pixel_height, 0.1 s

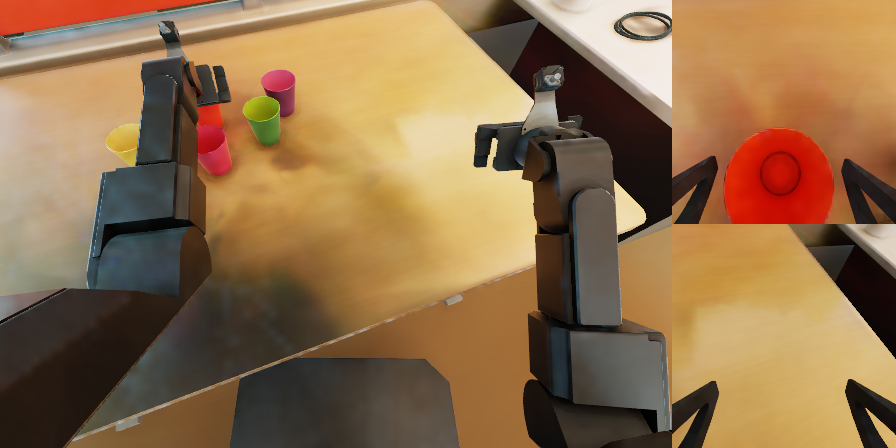R 299 374 385, 9 54 84, 99 -14 -2, 99. L -296 425 557, -18 70 69, 97 0 25, 97. Base. Camera 508, 0 87 49, 100 0 0

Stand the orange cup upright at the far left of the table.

L199095082500500499490 B500500500
